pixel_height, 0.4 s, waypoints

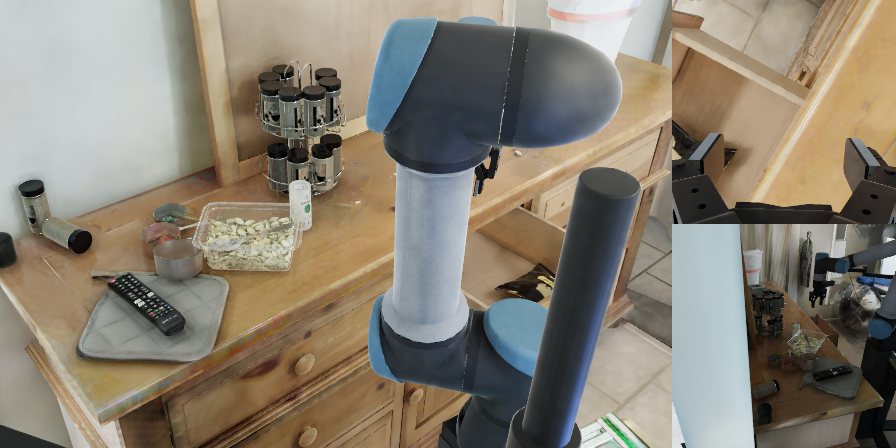R 221 687 1127, -1 100 1, -92 -2 39, 66. Camera 1083, 0 57 82, 100 0 0

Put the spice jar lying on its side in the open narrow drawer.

R373188423501460498500
